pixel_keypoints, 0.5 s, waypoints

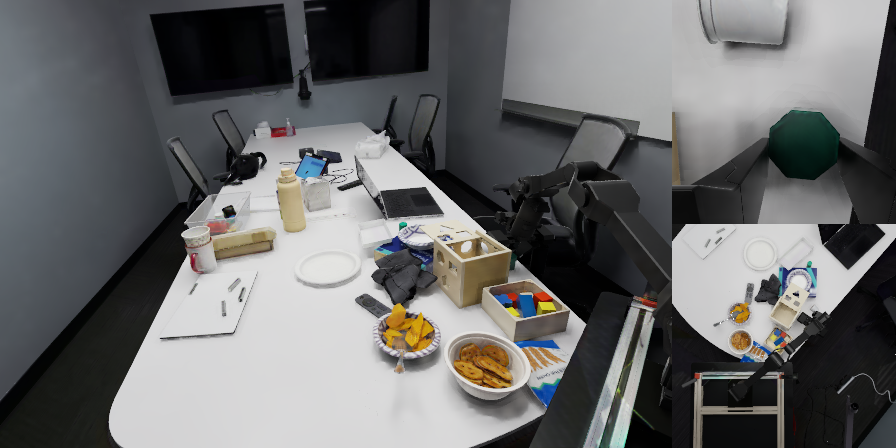R 517 95 1031, -4 79 61, 98 -9 19, 35. Camera 602, -10 -91 -41

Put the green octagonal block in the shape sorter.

R694418407673475427689468423
